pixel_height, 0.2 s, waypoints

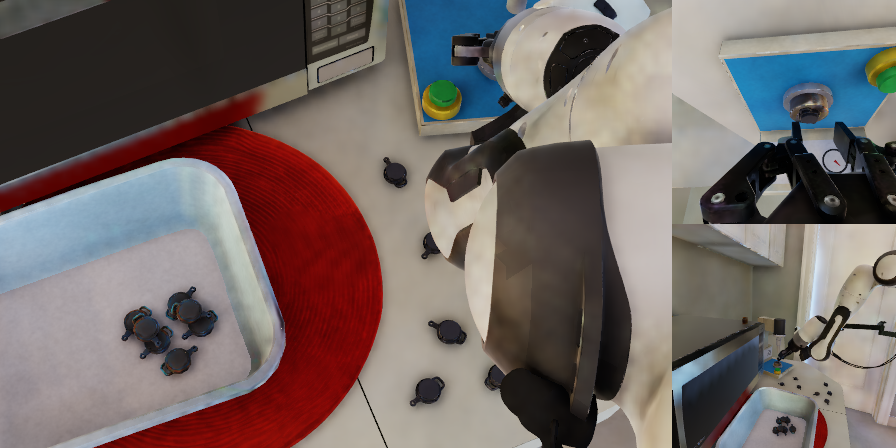R 174 871 664, -1 75 66, -100 -1 0, 37. Camera 954, 0 88 47, 100 0 0

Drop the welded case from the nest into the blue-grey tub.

R511040072498500499501
